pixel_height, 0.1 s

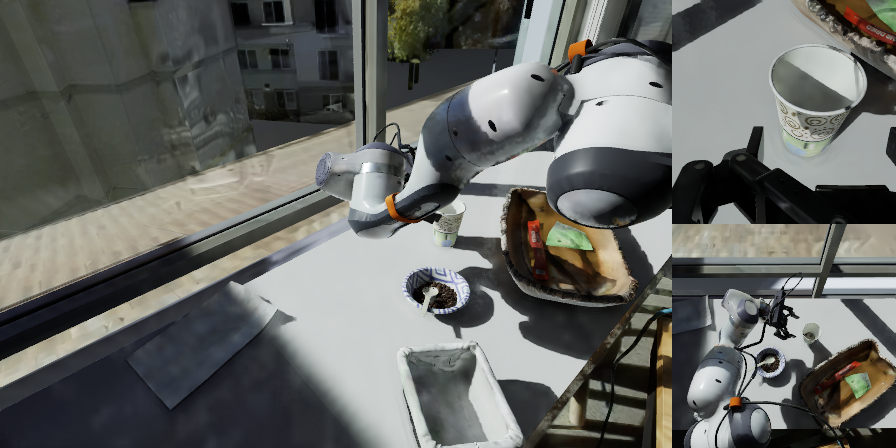R 204 524 830, 72 57 39, 48 0 -88, 88. Camera 648, -3 55 83, 100 5 0

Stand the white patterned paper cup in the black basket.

R434218093501500500499
